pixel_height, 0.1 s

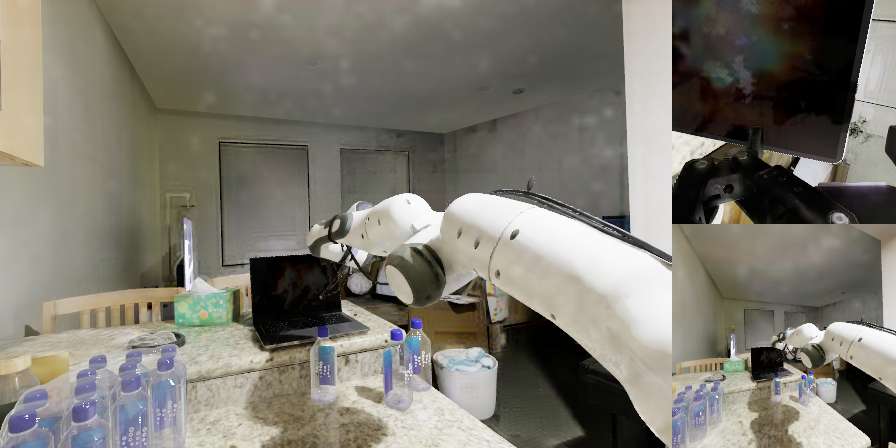R -23 110 1185, -32 44 84, -23 -90 38, 89. Camera 439, 0 -1 100, 100 3 0

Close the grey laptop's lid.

R330257328503500500501
